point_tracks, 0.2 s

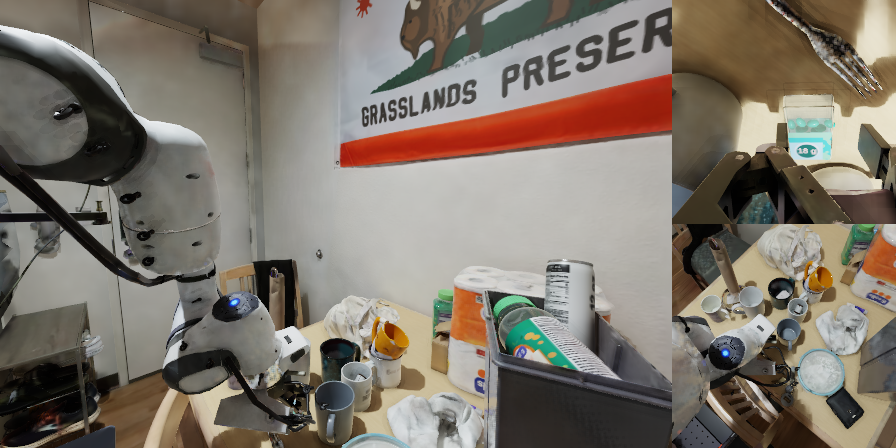R -110 422 610, 16 85 50, -97 5 24, 56. Camera 534, 0 -99 -12
0: (272.7, 380.9, 0.550)
1: (303.2, 412.8, 0.601)
2: (272.2, 408.9, 0.619)

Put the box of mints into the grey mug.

0: (276.4, 387.5, 0.558)
1: (306.7, 417.5, 0.610)
2: (276.0, 414.1, 0.627)
